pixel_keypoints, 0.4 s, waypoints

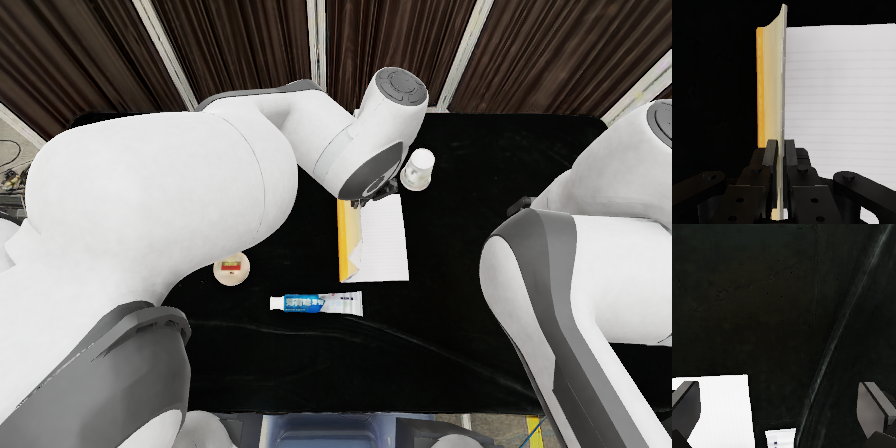R 255 65 569, 1 40 92, -4 92 -40, 85. L 45 -46 784, -11 38 92, 99 1 12, 3. Camera 849, 1 -37 -93

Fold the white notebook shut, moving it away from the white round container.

L583427567551467546544465541
